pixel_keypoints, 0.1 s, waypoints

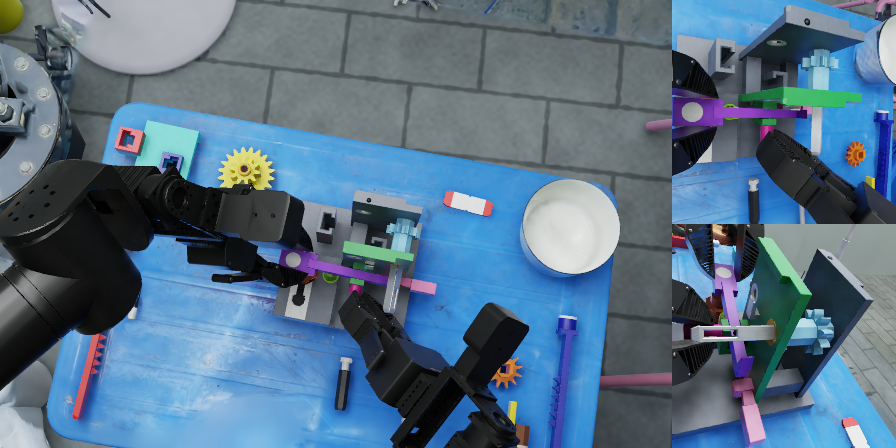R 25 93 1024, -45 -55 71, 69 28 66, 13. L -45 40 1018, 55 28 78, -20 96 -20, 24. Camera 1089, 0 -21 -98

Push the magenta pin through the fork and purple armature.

R575732500508617496535631504 L385506489450587489460514492
